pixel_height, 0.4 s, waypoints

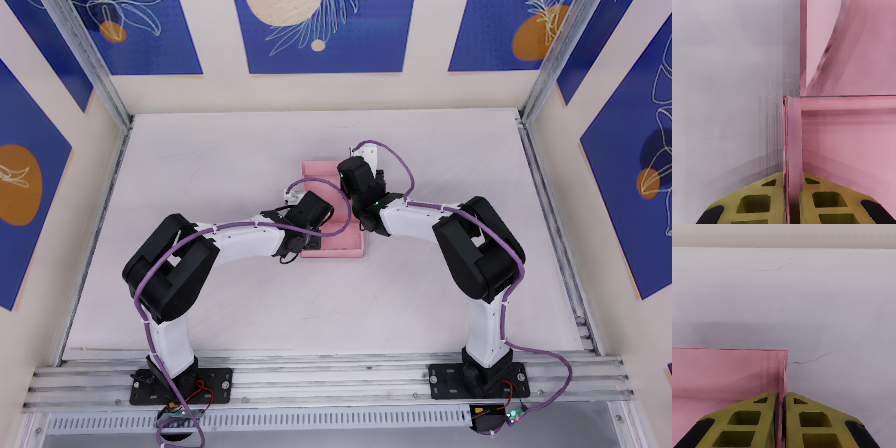R 57 854 652, 0 49 87, 100 -2 1, 5. L -88 928 526, 1 84 54, 100 -2 0, 6. Camera 955, 0 86 51, 100 0 0

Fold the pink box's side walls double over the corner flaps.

R360171103500500501499 L302233027500500500494
